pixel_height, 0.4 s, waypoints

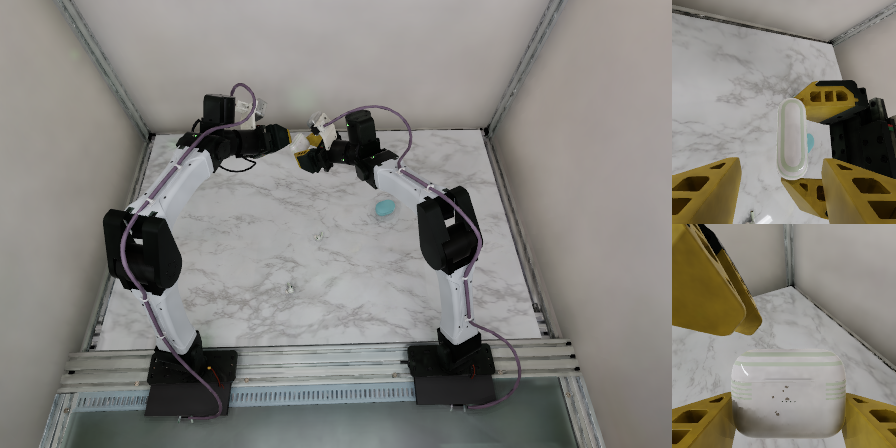R -78 728 640, -88 31 37, 40 6 91, 58. L -124 696 632, 69 52 50, 69 -67 -26, 45. Camera 938, 1 87 50, 100 -1 0

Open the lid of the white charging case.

R303149207500501500459 L294140229499501501501
